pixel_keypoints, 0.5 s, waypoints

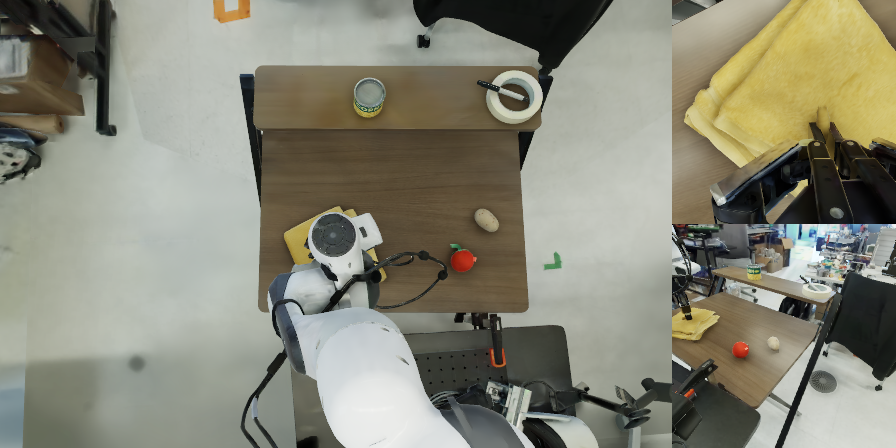R -3 68 1057, 0 16 99, -93 -37 6, 9. Camera 1095, 0 -16 -99

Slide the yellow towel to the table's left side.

R537542490536552492528546491
